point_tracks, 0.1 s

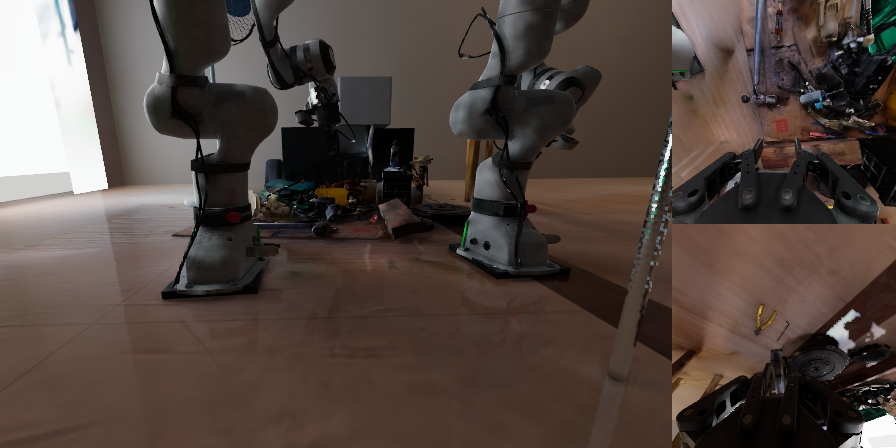R 672 -194 1079, -29 77 57, -79 14 -60, 30. L 2 -204 943, 18 97 17, 18 -21 96, 57. Camera 245, 0 -97 -23
0: (538.8, 141.5, 1.011)
1: (519.6, 171.4, 1.094)
2: (513.9, 171.9, 1.064)
10: (329.6, 123.3, 0.922)
11: (338.6, 161.2, 0.980)
12: (334.4, 161.2, 0.906)

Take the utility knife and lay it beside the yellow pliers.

0: (551.5, 148.5, 1.026)
1: (531.7, 177.9, 1.102)
2: (528.8, 178.1, 1.092)
10: (316.3, 120.9, 0.900)
11: (327.0, 159.6, 0.958)
12: (320.5, 160.0, 0.886)
